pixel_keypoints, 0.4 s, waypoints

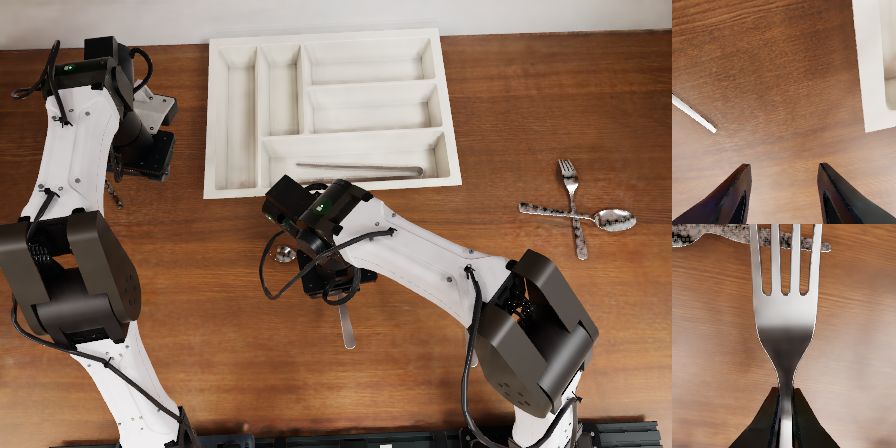R 3 90 840, 2 40 92, 98 -19 6, 8. L -288 -82 872, -1 32 95, 98 20 -5, 39. Camera 898, 0 -37 -93

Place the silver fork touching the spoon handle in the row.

R395581496403615499416613498 L224336523276381528236399514
